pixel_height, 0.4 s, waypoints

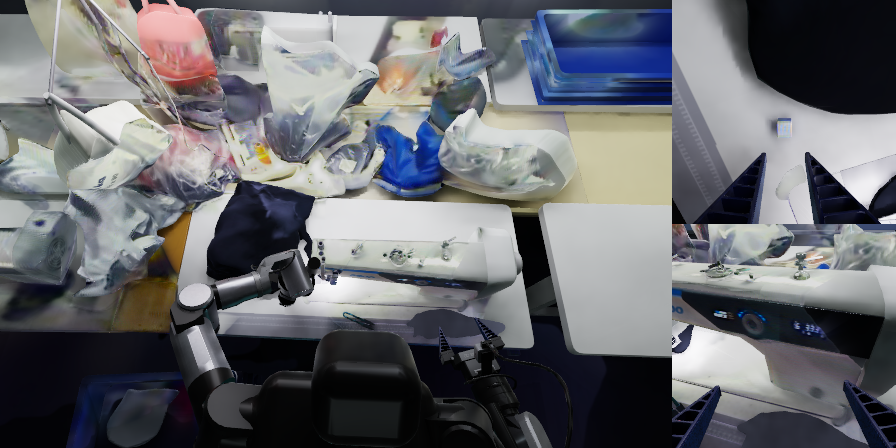R 324 1061 168, -24 29 93, 97 0 25, 103. L -170 1245 307, -20 98 7, 35 1 93, 35. Camera 1283, -1 91 41, 100 2 0

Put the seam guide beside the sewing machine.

L291291038501499500501
